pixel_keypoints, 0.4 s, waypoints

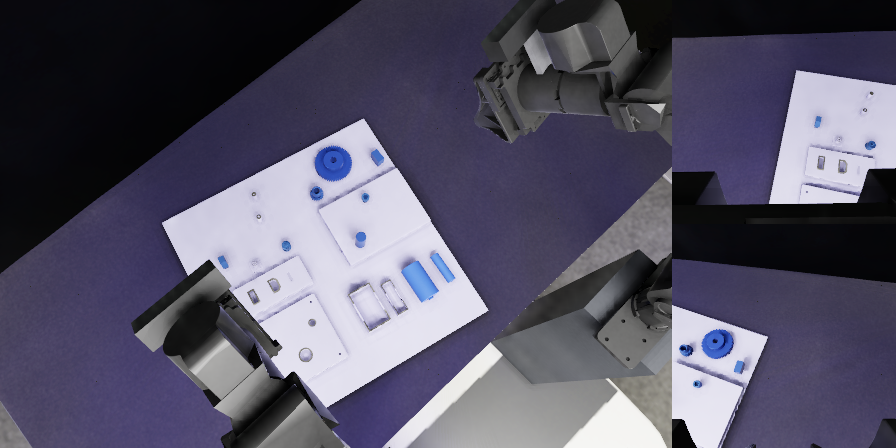R 209 -151 751, -52 -22 82, 65 -73 22, 41. L -126 140 669, -45 -25 86, 75 -64 20, 29. Camera 880, 0 -30 -95

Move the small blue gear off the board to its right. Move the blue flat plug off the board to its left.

R593384595533430590552375593 L388603689405560677369587681
